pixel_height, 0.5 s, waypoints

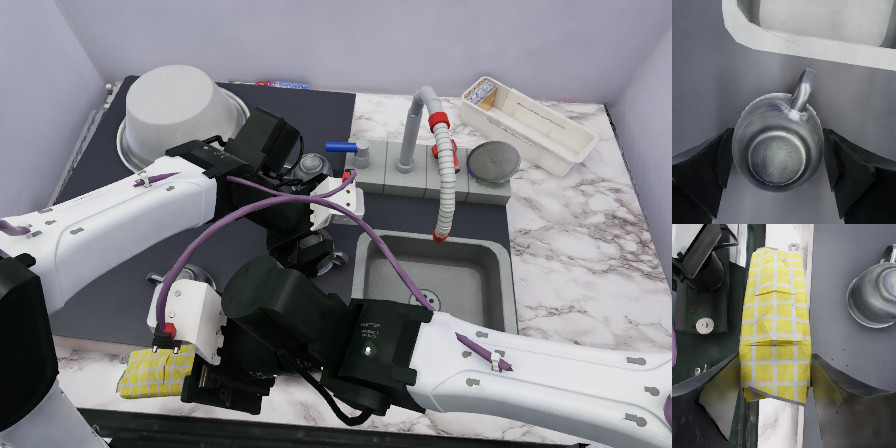R -145 517 122, -85 53 3, 4 1 100, 58. L -38 588 320, 64 77 1, 4 -1 -100, 71. Camera 695, 0 85 52, 100 0 0

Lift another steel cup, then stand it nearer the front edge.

R214366178500500500459 L282227159499500500459
